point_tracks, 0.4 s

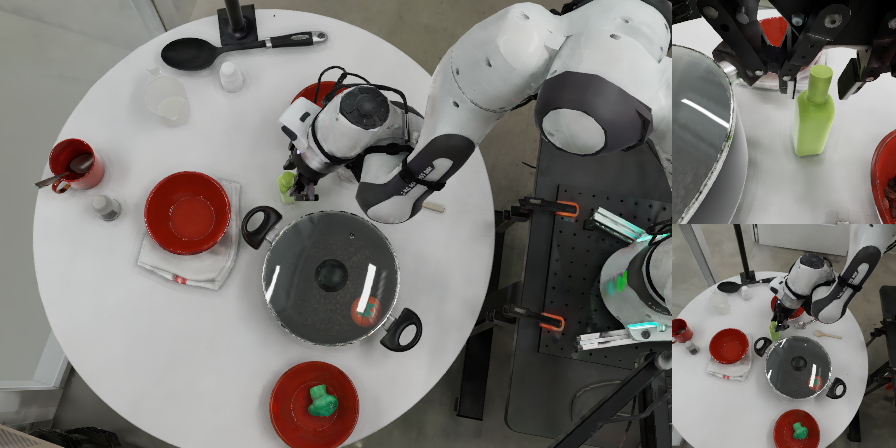R -83 -83 1375, -37 25 90, -12 -97 22, 46. Camera 1437, 1 -21 -98
0: (313.2, 157.8, 1.267)
1: (293.1, 196.4, 1.368)
2: (289.3, 162.4, 1.382)

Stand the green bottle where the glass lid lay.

0: (312.5, 158.4, 1.270)
1: (290.4, 185.7, 1.374)
2: (288.9, 172.3, 1.380)
